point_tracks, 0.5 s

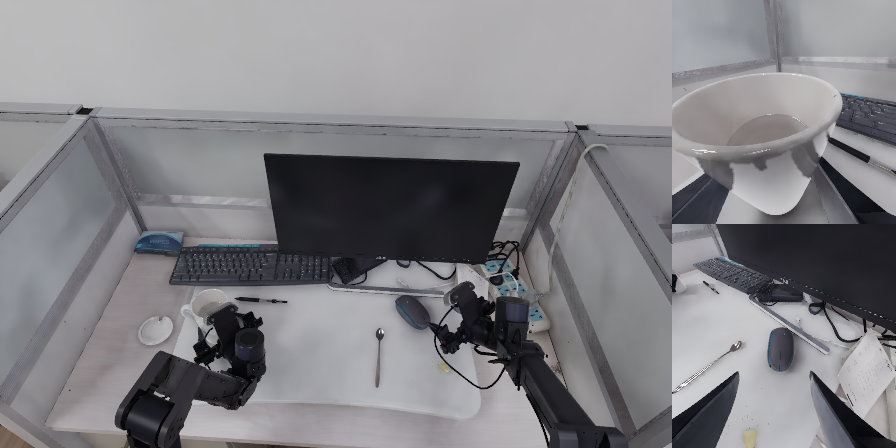R 249 215 984, -53 -11 84, 79 -43 44, 78. L -290 238 1032, -61 -42 67, 78 -43 44, 78. Camera 1009, 0 -71 -71
0: (486.9, 333.7, 0.883)
1: (429.3, 328.3, 0.962)
2: (457.7, 306.0, 1.005)
10: (239.0, 352.8, 0.951)
11: (234.3, 311.5, 1.054)
12: (197.5, 333.3, 1.010)

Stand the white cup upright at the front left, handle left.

0: (486.9, 333.7, 0.883)
1: (429.1, 328.4, 0.962)
2: (457.7, 306.1, 1.006)
10: (238.6, 353.2, 0.951)
11: (225.6, 316.6, 1.043)
12: (204.6, 329.4, 1.018)
